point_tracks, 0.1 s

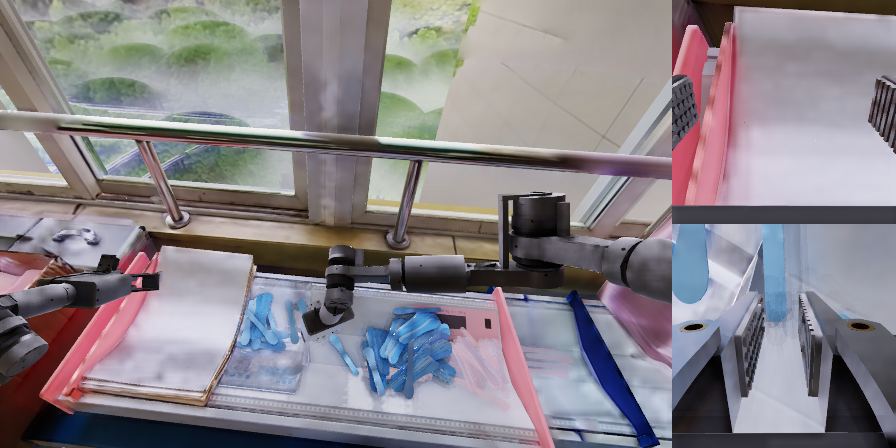R -44 271 787, -15 48 87, 91 -28 31, 18. L -436 114 713, 0 1 100, 100 5 0, 81. Base. Camera 747, 3 -72 -69
0: (323.9, 324.2, 0.683)
1: (310.9, 337.2, 0.781)
2: (325.3, 331.3, 0.793)
10: (100.8, 285.3, 0.593)
11: (163.0, 276.5, 0.713)
12: (118.0, 274.1, 0.714)
base: (0.000, 0.000, 0.000)

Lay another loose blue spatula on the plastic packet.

0: (322.6, 325.5, 0.686)
1: (309.9, 338.2, 0.784)
2: (324.7, 331.9, 0.796)
10: (100.6, 285.4, 0.593)
11: (162.8, 276.6, 0.713)
12: (117.9, 274.2, 0.714)
